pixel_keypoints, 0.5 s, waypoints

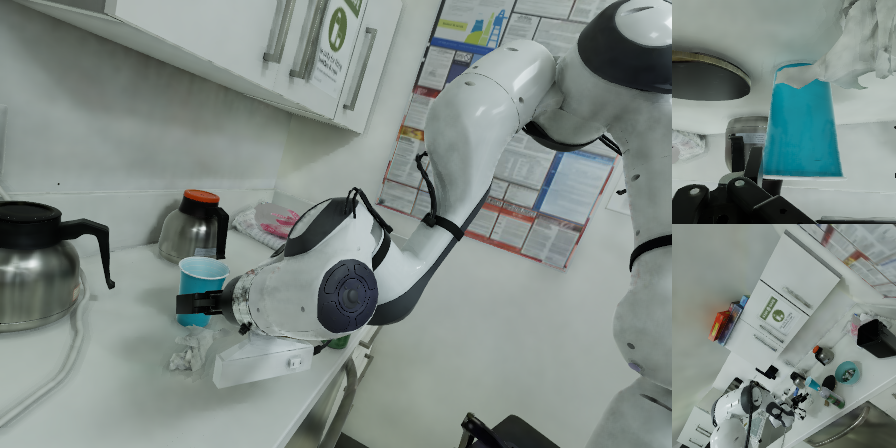R -203 133 586, -63 19 75, -78 -9 -62, 88. Camera 411, 29 -93 -22

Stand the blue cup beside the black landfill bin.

R391610645394612617337616630
